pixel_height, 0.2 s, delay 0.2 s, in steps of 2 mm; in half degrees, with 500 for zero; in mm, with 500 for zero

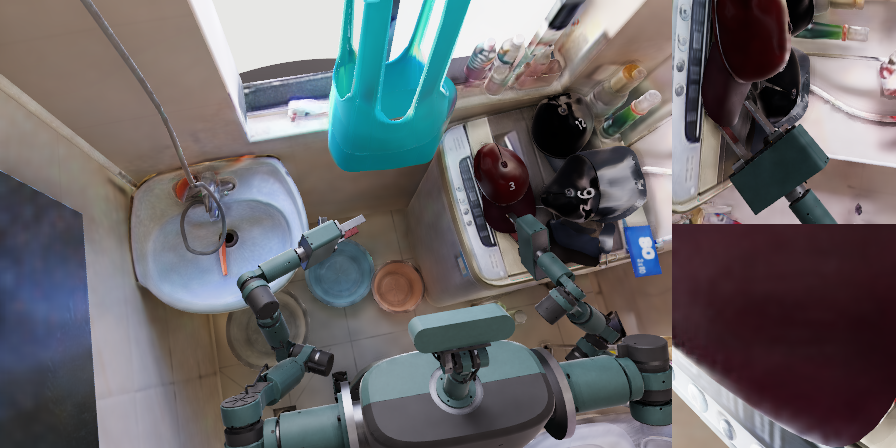R 474 1239 303, -17 70 69, 30 70 -64, 55. L 44 1077 264, 84 23 50, 18 -97 14, 60. Camera 2127, 0 97 24, 100 0 0

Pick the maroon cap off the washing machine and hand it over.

R512224444500500501501 L356226525500500500499
